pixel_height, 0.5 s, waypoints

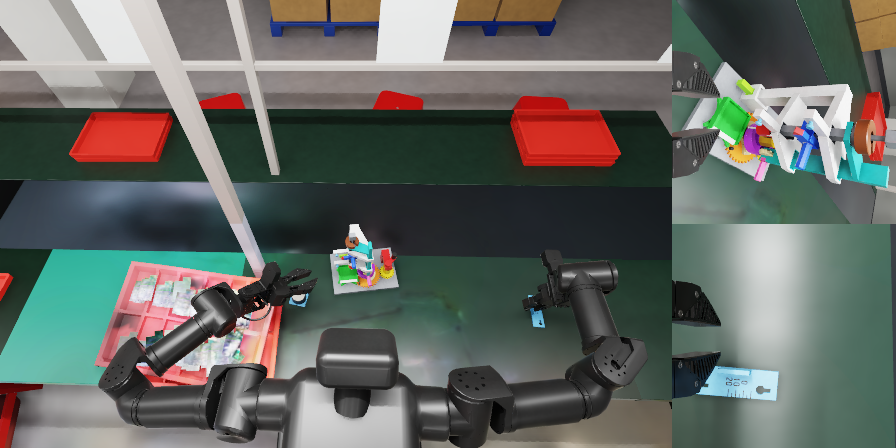R 639 1235 438, -4 100 9, 100 4 -2, 25. L -110 1148 512, 67 53 52, 62 -1 -79, 30. Camera 1319, -2 85 53, 100 2 0

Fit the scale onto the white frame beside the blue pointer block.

R538308078493507498499 L310277173501500500501
